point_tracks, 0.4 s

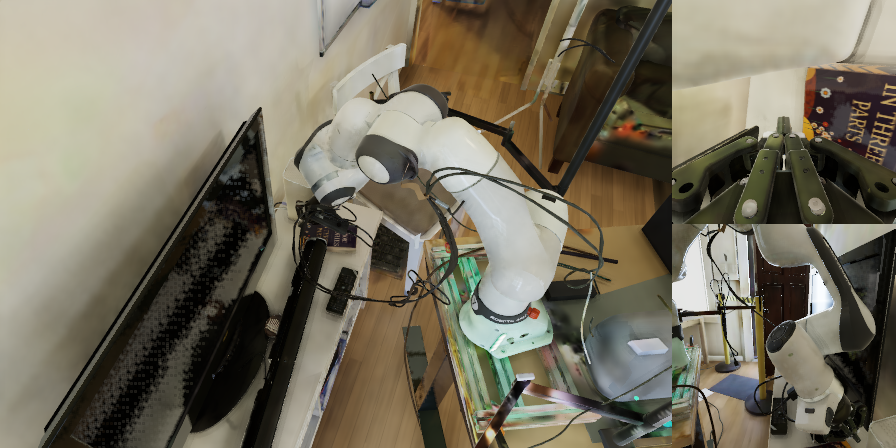R -113 -3 1452, -56 47 68, 83 39 40, 0. Camera 1223, 0 -62 -79
0: (321.0, 204.6, 1.371)
1: (298.6, 221.9, 1.448)
2: (303.9, 224.3, 1.456)

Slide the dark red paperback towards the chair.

0: (308.8, 213.4, 1.419)
1: (288.0, 229.7, 1.497)
2: (293.1, 232.1, 1.505)
